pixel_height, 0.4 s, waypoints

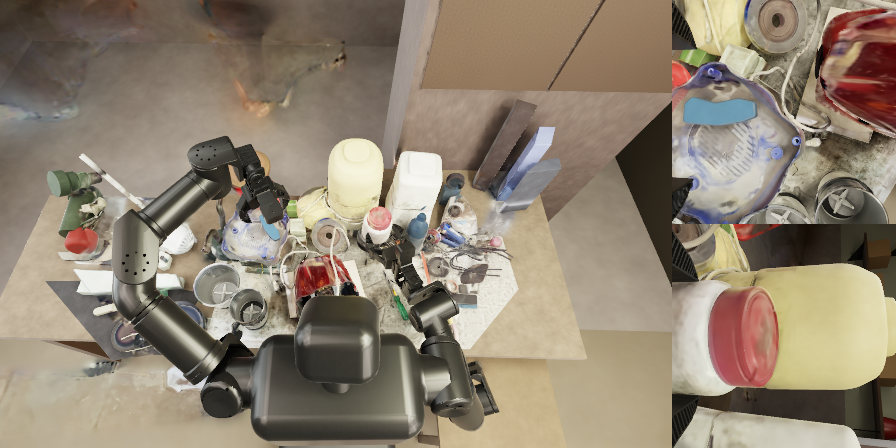R 141 1072 580, -36 16 92, 93 2 36, 86. L -203 928 546, -1 100 0, -89 0 -46, 94. Camera 1229, 0 87 49, 100 0 0

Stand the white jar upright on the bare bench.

R380270098501447504484 L267215301500500500499
